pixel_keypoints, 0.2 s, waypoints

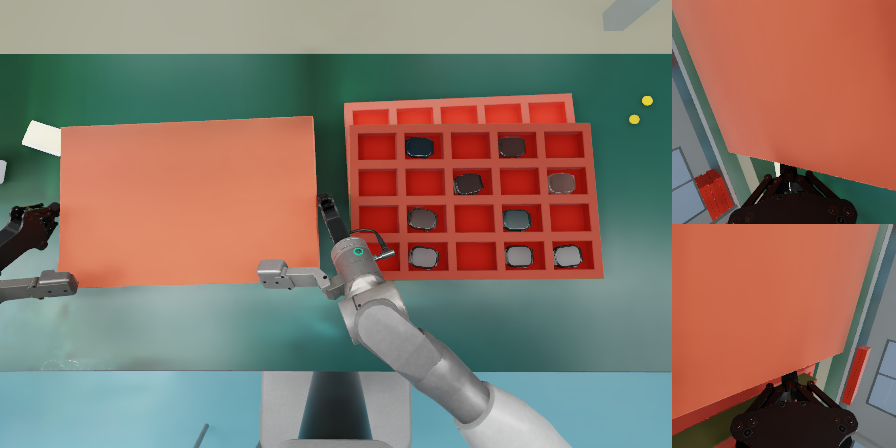R -24 -46 665, -29 -63 72, -26 -67 -69, 0. L -497 -29 666, 26 -64 72, -23 69 69, 0. Camera 735, 0 -11 -99

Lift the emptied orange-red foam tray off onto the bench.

R498532509480471507476459507 L167546512230482509227471509
